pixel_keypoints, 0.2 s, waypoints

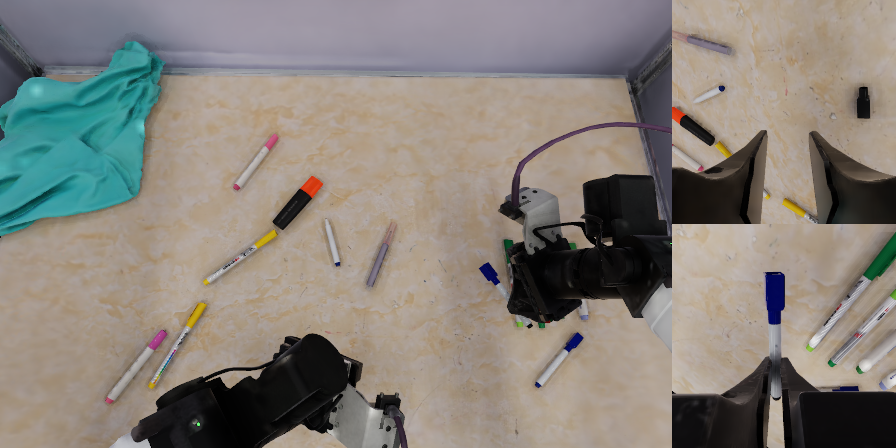R 249 107 658, -37 14 92, 84 -38 39, 8. L -21 177 615, 50 2 87, -17 98 8, 31. Camera 747, -1 -36 -93

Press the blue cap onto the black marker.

R784616496705604508716597500 L427751513476765505482700523
